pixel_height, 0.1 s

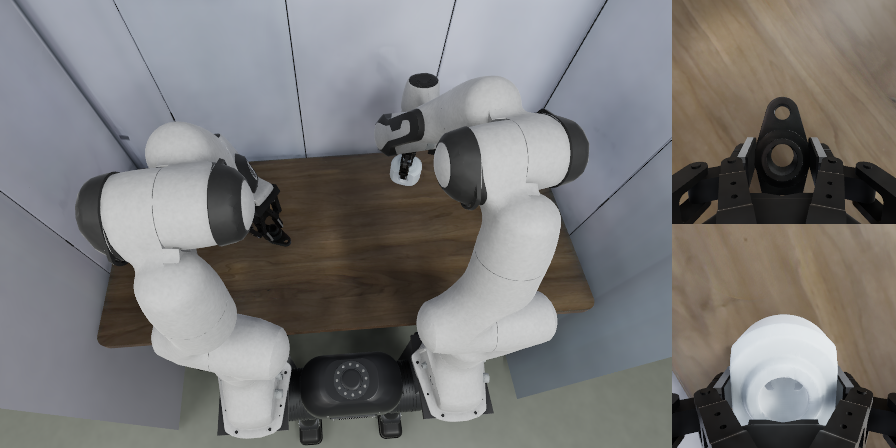R 198 1009 752, 1 100 -2, -32 -2 -95, 67. L -197 1025 547, 34 92 -21, -51 -1 -86, 40. Camera 1110, -1 88 48, 100 2 0

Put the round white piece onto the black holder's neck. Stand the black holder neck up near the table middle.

R404172112502500501460 L287227088502488501460
